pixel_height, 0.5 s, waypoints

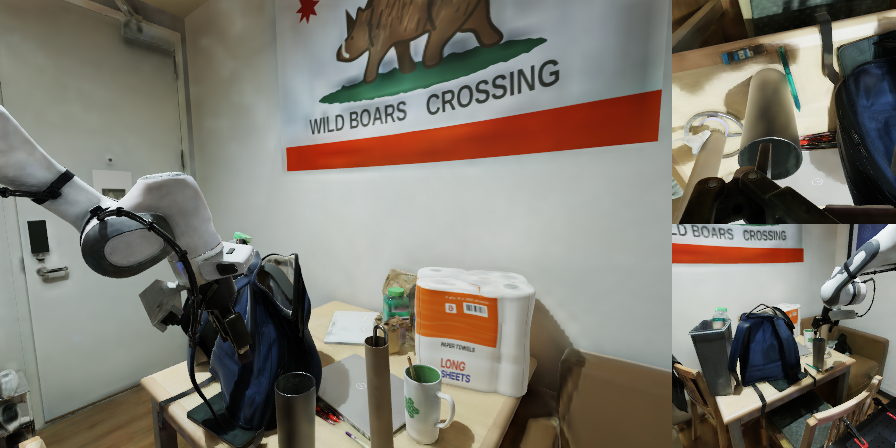R -191 302 584, 20 95 23, -61 -6 79, 89. Camera 574, 0 11 99, 100 1 0

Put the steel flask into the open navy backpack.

R276366240498499492500
